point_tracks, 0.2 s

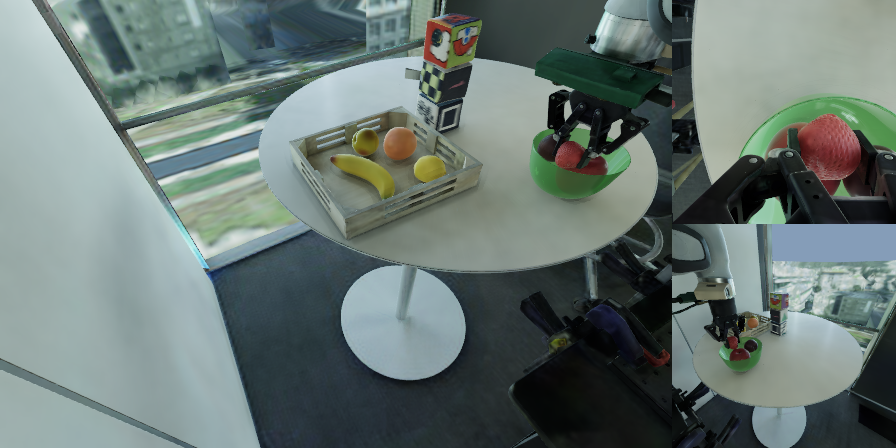R 407 -119 557, 9 69 72, -50 -60 63, 41. Camera 449, -7 -68 -73
0: (607.4, 86.1, 0.471)
1: (588.8, 163.6, 0.538)
2: (554.9, 147.2, 0.577)

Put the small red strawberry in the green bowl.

0: (599.8, 91.3, 0.482)
1: (569.8, 160.9, 0.562)
2: (558.9, 155.2, 0.576)
